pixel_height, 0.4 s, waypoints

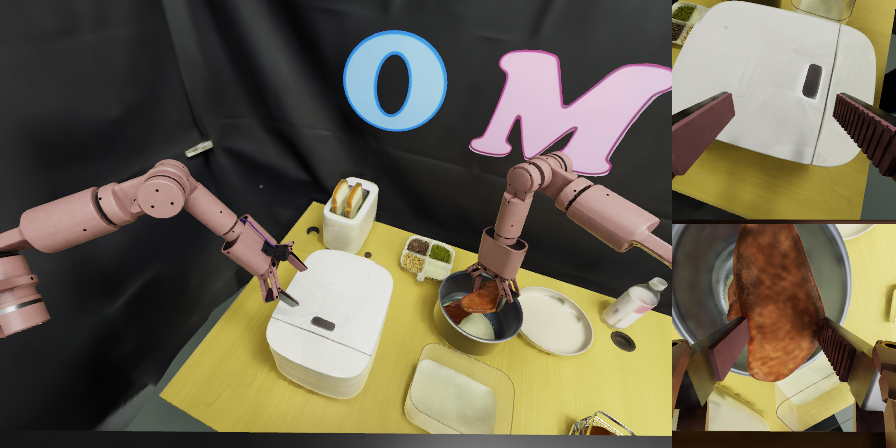R 367 677 417, 8 99 -14, 54 -17 -83, 59. L -74 578 383, 57 82 -8, -13 -1 -99, 81. Base. Camera 841, 0 71 70, 100 0 0

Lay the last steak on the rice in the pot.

R481314103500500500460 L300287263500500500501 B500500500
